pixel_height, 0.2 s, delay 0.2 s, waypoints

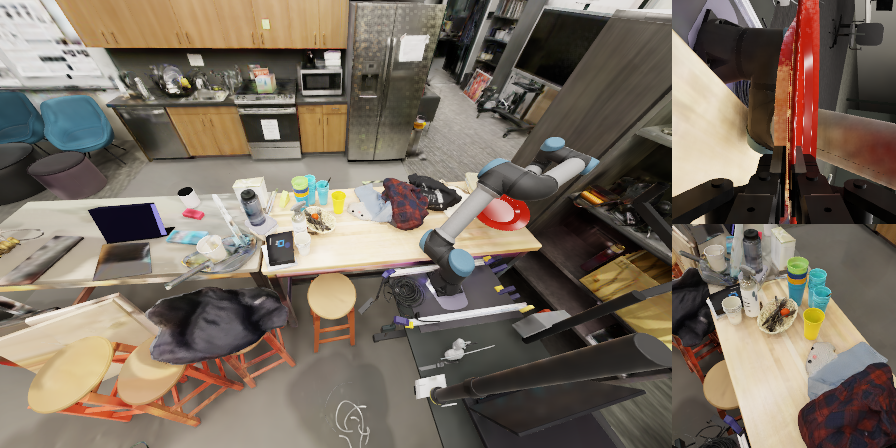R 903 741 859, -73 33 -61, -22 -94 -25, 3. Camera 980, 0 75 66, 100 0 0

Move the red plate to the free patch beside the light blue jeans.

R491178289496390497497
